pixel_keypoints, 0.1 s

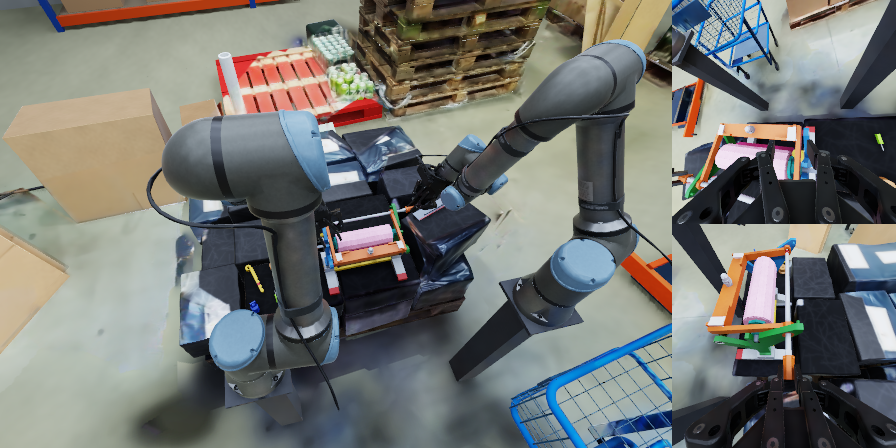R 286 -62 1234, -51 61 61, -23 -78 59, 19. L -13 55 1080, 41 78 47, -90 43 8, 52. Camera 1146, -1 -61 -79

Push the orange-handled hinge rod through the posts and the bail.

R598443500577478504575472496 L461500530477548517492520537
